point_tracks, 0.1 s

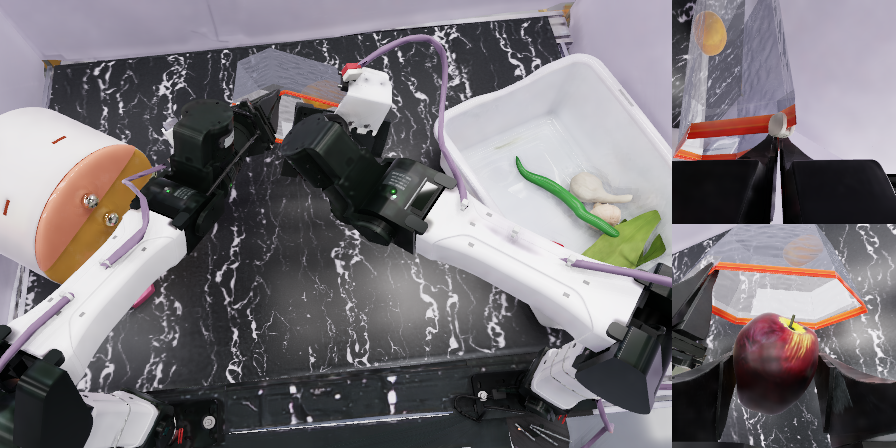R -20 -108 675, -17 -59 79, 95 11 28, 69. L -100 -188 696, 15 -71 69, -33 -69 -64, 1. Camera 825, -1 -35 -94
0: (336.0, 194.0, 0.580)
1: (292.1, 144.4, 0.662)
2: (351.4, 154.1, 0.688)
10: (246.3, 146.4, 0.614)
11: (265.7, 92.0, 0.689)
12: (271.8, 104.4, 0.703)

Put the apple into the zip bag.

0: (331.9, 182.6, 0.620)
1: (302.5, 139.0, 0.707)
2: (332.9, 145.3, 0.722)
10: (246.3, 146.4, 0.614)
11: (265.9, 92.4, 0.690)
12: (271.6, 104.0, 0.703)
